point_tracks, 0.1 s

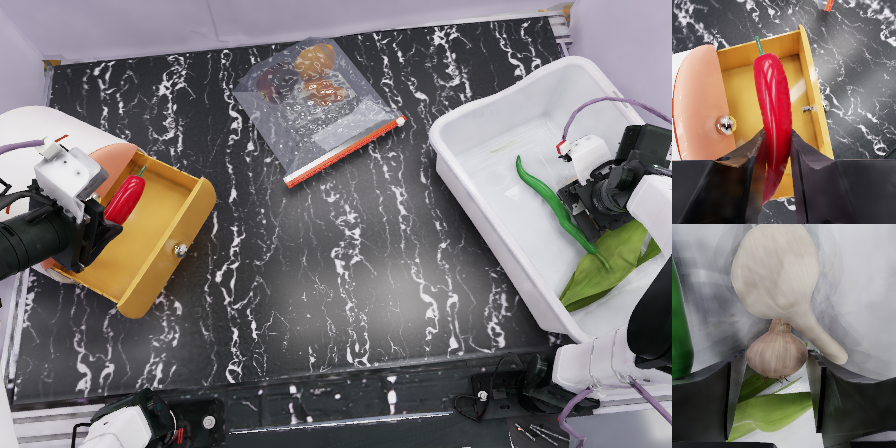R 485 -11 848, 23 4 97, 84 -51 -18, 58. L -309 -3 633, 43 -39 82, 79 59 -13, 22. Camera 825, -1 -35 -94
0: (627.6, 214.2, 0.732)
1: (582.9, 229.0, 0.855)
2: (623.4, 206.9, 0.841)
10: (22.1, 262.1, 0.535)
11: (119.5, 230.7, 0.631)
12: (97.1, 212.5, 0.636)

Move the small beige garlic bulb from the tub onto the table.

0: (626.6, 214.6, 0.733)
1: (586.9, 226.8, 0.855)
2: (617.8, 209.9, 0.844)
10: (25.4, 261.2, 0.541)
11: (116.1, 228.0, 0.639)
12: (105.7, 219.0, 0.642)
